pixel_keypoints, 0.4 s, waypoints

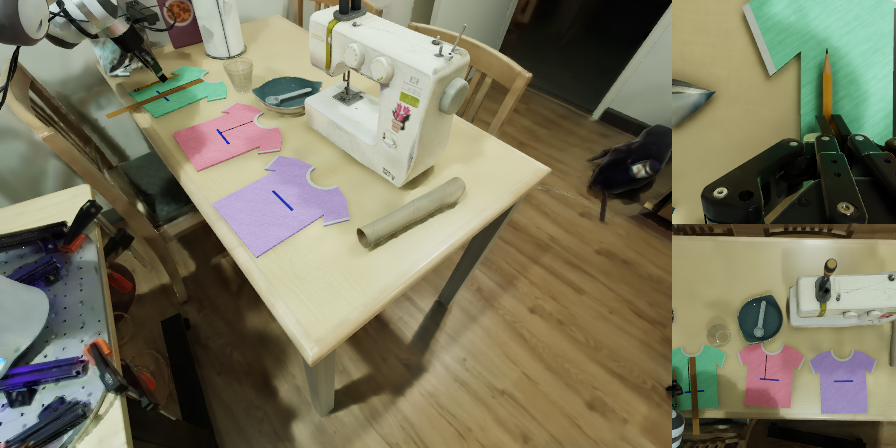R -561 -473 1046, 23 41 88, 71 55 -44, 6. Camera 552, 1 -62 -78

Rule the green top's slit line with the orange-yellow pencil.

R299232500326280498329283502
